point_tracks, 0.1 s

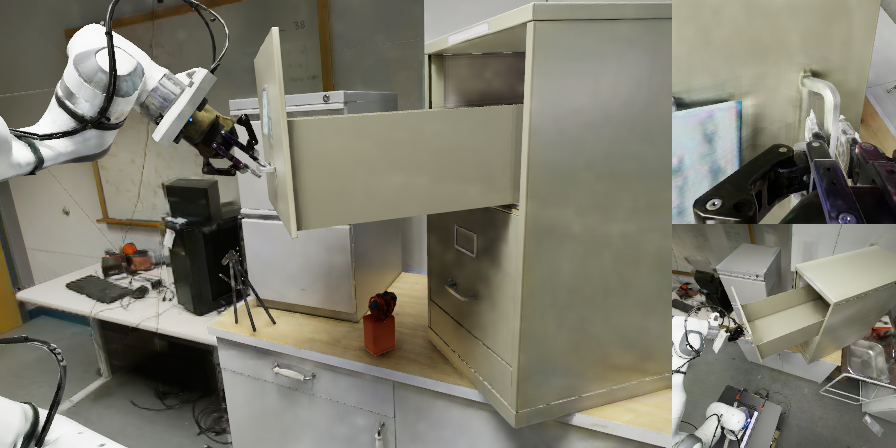R -141 -101 804, 76 55 34, -59 81 1, 12. Camera 627, -6 -97 -25
0: (204.1, 129.0, 0.764)
1: (265.1, 162.6, 0.804)
2: (254.9, 176.6, 0.805)

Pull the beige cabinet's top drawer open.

0: (193.7, 129.9, 0.761)
1: (253.2, 166.6, 0.801)
2: (246.7, 175.3, 0.801)
